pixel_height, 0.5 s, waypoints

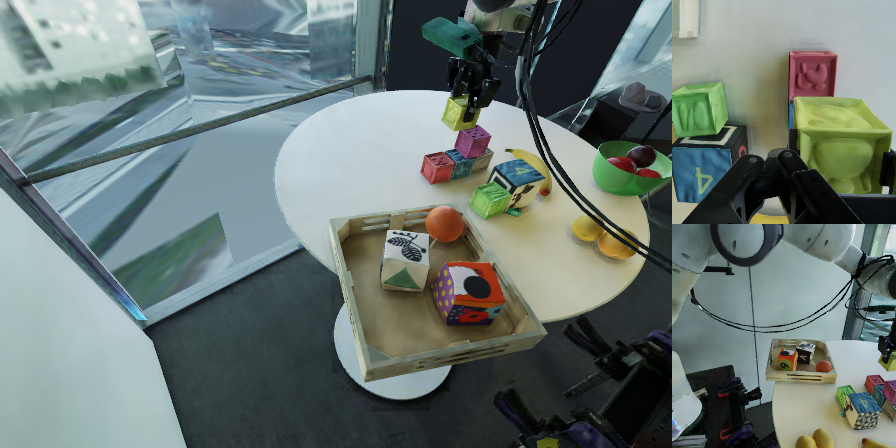R 278 345 674, 0 100 0, -34 0 94, 50. Camera 518, 0 72 69, 100 0 0

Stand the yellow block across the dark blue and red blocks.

R454136112500499500460
